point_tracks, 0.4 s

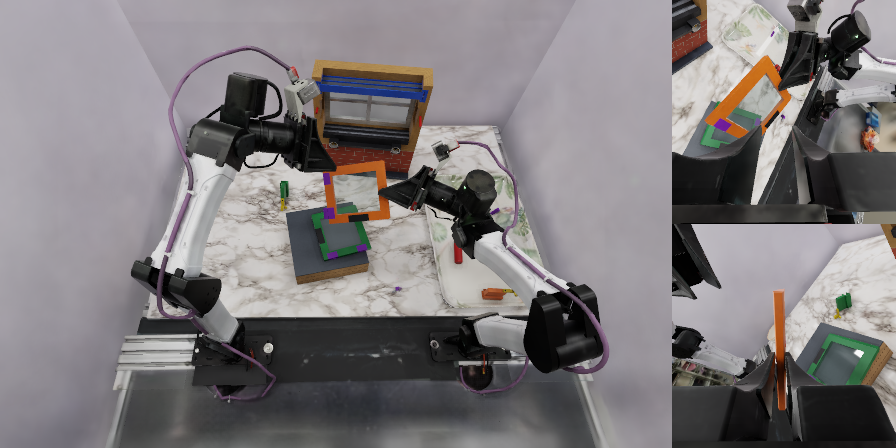R 115 -78 811, -89 -41 19, 28 -18 94, 10. L -18 -128 713, 88 -1 47, 44 41 -80, 34. Camera 949, 0 -50 -87
0: (434.7, 211.3, 0.788)
1: (384.8, 190.8, 0.797)
2: (386.7, 189.7, 0.825)
10: (270.1, 156.6, 0.656)
11: (332.9, 164.9, 0.691)
12: (321.9, 157.8, 0.734)

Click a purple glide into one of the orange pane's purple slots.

0: (432.7, 202.3, 0.786)
1: (379.3, 195.0, 0.803)
2: (380.7, 191.6, 0.819)
10: (263.8, 161.8, 0.704)
11: (321.2, 179.2, 0.738)
12: (315.6, 164.5, 0.775)
